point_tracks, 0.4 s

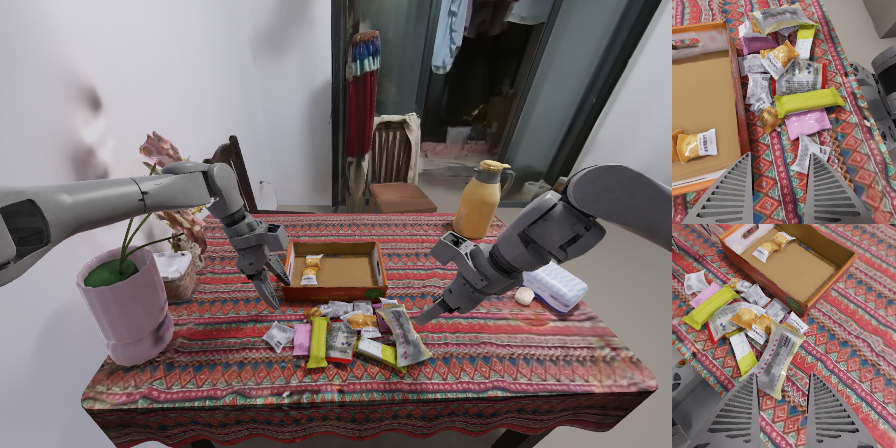R 217 202 631, -25 60 76, 74 -38 55, 68. L -148 186 726, 32 81 48, -19 56 -81, 72. Base. Camera 677, 0 -82 -57
0: (460.3, 289.5, 0.540)
1: (418.5, 321.9, 0.607)
2: (439.2, 300.8, 0.655)
10: (260.1, 259.6, 0.669)
11: (274.2, 307.1, 0.689)
12: (286.5, 280.8, 0.764)
base: (0.000, 0.000, 0.000)

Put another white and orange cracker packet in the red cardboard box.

0: (460.3, 289.4, 0.540)
1: (418.6, 321.8, 0.607)
2: (439.2, 300.8, 0.655)
10: (256.3, 269.0, 0.646)
11: (258.2, 320.0, 0.663)
12: (284.8, 295.5, 0.728)
base: (0.000, 0.000, 0.001)
